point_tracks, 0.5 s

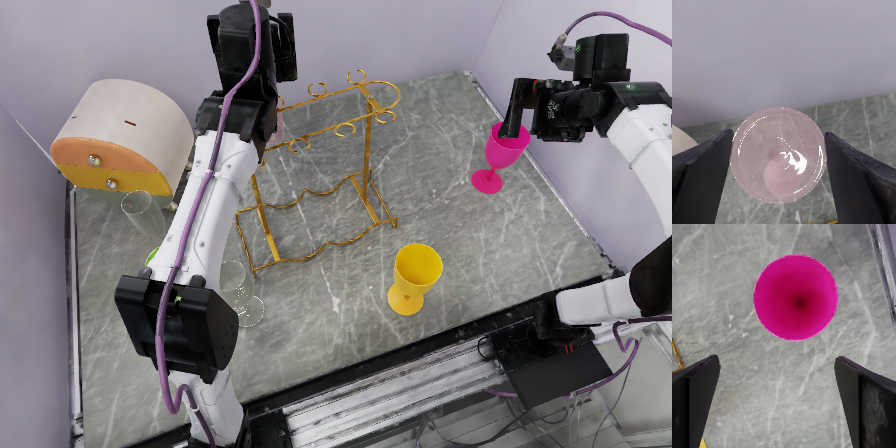R 370 -180 812, -12 -21 97, 99 4 13, 91. L -131 -286 689, -14 -76 63, 99 -9 10, 69. Camera 833, 0 -51 -86
0: (565.8, 131.0, 0.695)
1: (498.9, 129.8, 0.805)
2: (551.8, 133.5, 0.819)
10: (258.3, 92.0, 0.613)
11: (283.9, 49.7, 0.693)
12: (229.7, 52.4, 0.684)

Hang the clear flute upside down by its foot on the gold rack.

0: (560.1, 136.1, 0.714)
1: (498.5, 136.4, 0.829)
2: (553.5, 134.1, 0.832)
10: (261.5, 101.7, 0.604)
11: (275.5, 59.4, 0.683)
12: (245.9, 60.2, 0.678)
